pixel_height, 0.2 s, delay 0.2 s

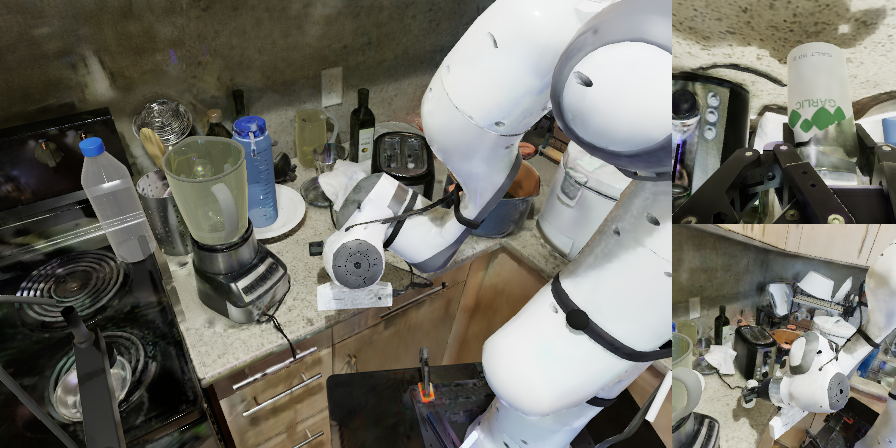R 13 639 666, -4 64 77, -100 1 -6, 45. Camera 746, 0 66 75, 100 0 0

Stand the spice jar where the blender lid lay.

R343248088499500502460
